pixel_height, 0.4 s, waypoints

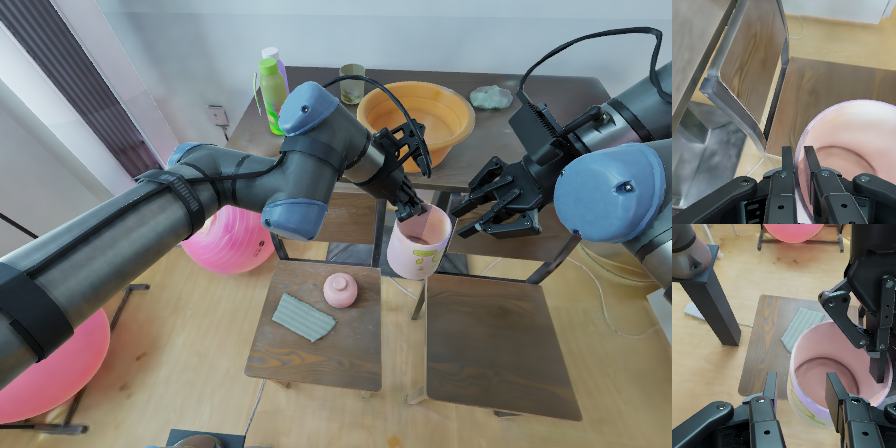R 184 385 280, -64 77 -3, -2 2 100, 35. L 143 455 367, 63 77 8, 10 3 -99, 10. Camera 914, -3 81 59, 100 4 0

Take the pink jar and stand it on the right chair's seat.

R426247463500500500501 L419207459500500500491
